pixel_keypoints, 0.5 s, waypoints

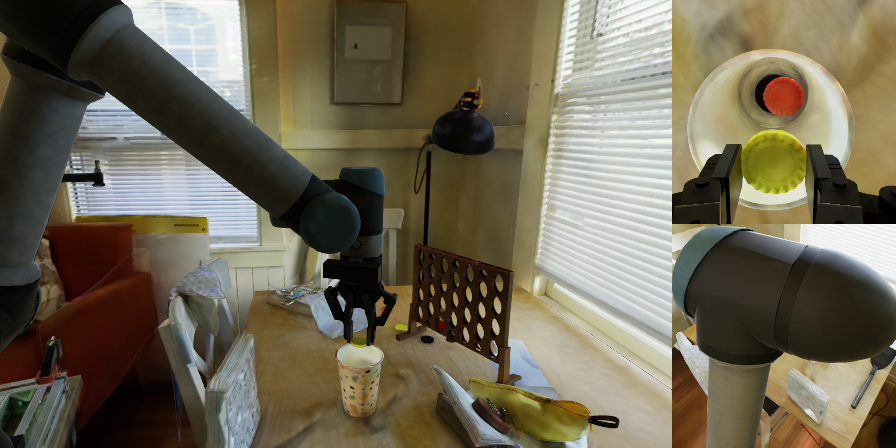R 44 202 721, 0 98 21, -96 -6 28, 29. Camera 501, 0 -98 -21

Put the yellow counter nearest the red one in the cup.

R524577489528671496518668485
